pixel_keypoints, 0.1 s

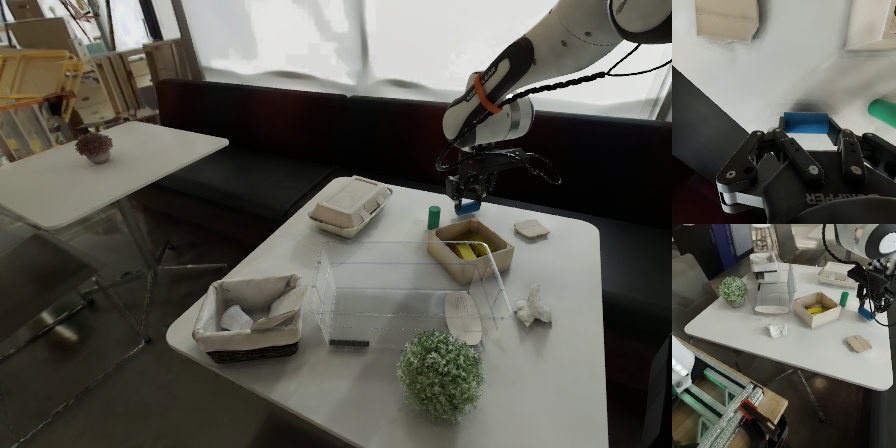R 357 -50 1002, 8 83 56, -95 24 -22, 60. Camera 573, -7 -83 -56

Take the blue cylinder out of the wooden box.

R635414505636471501623476509
